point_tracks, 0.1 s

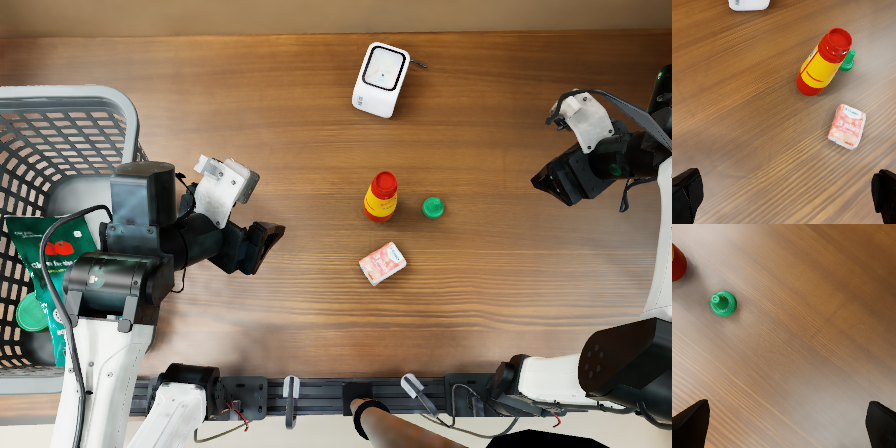R 338 -88 731, -26 -3 96, 79 -57 20, 83. L -115 -10 672, 53 -25 81, 79 49 -36, 80. Camera 908, 0 -31 -95
0: (626.6, 157.6, 0.615)
1: (535.4, 184.8, 0.721)
2: (583.5, 147.3, 0.741)
10: (186.3, 241.0, 0.575)
11: (280.6, 234.5, 0.654)
12: (227.6, 199.6, 0.690)

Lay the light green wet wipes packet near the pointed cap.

0: (626.6, 157.5, 0.615)
1: (535.4, 184.7, 0.721)
2: (583.5, 147.1, 0.741)
10: (156.1, 244.7, 0.548)
11: (258.9, 231.0, 0.625)
12: (203.6, 193.9, 0.659)
